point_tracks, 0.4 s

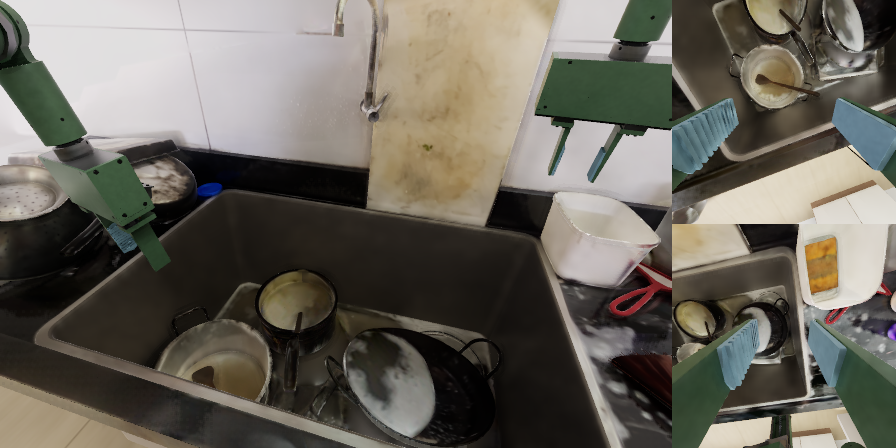R 357 -84 482, 4 78 63, 90 25 -36, 46. L -285 38 469, 16 80 58, 82 22 -53, 86. Base. Camera 760, 1 -83 -56
0: (613.5, 84.1, 0.406)
1: (548.4, 164.0, 0.494)
2: (599.3, 172.0, 0.470)
10: (92.9, 177.6, 0.399)
11: (160.8, 260.2, 0.441)
12: (124.8, 240.8, 0.497)
base: (0.000, 0.000, 0.000)

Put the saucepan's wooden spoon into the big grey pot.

0: (613.4, 84.0, 0.406)
1: (548.9, 164.1, 0.493)
2: (598.5, 171.9, 0.470)
10: (223.7, 223.3, 0.535)
11: (266.7, 285.6, 0.564)
12: (218.5, 280.8, 0.602)
